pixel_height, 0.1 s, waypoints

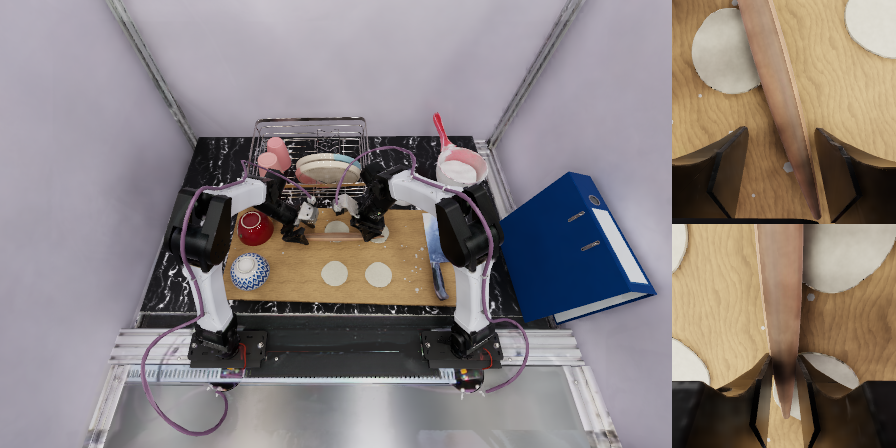R 81 815 439, -45 88 -15, 0 17 99, 20. L -94 811 444, 76 63 -18, -26 4 -97, 56. Camera 854, -1 86 51, 100 1 0

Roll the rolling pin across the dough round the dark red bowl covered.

R365235037500500500510 L309231042501498501499
